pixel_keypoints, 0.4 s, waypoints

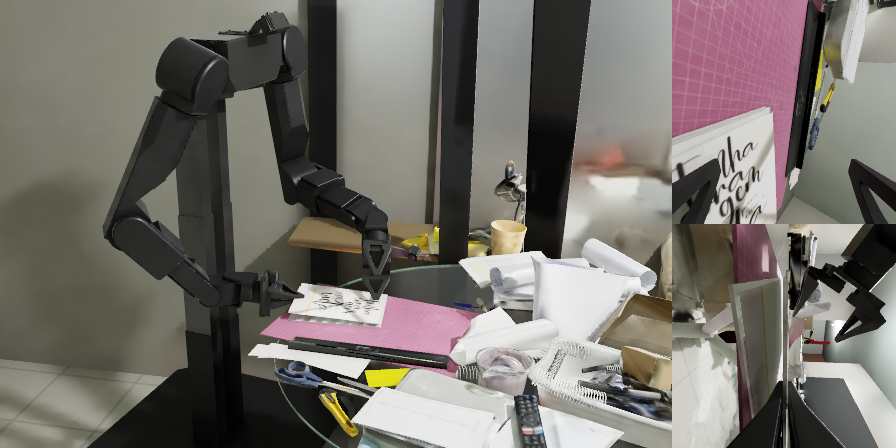R -88 176 1810, 99 11 -12, 6 -93 -36, 4. L 94 138 1758, -3 78 -62, -3 -62 -78, 99. Base. Camera 813, 0 -94 -34

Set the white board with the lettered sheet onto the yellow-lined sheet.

R415601501463615500464605501 L540531502540571501540614504 B500500500
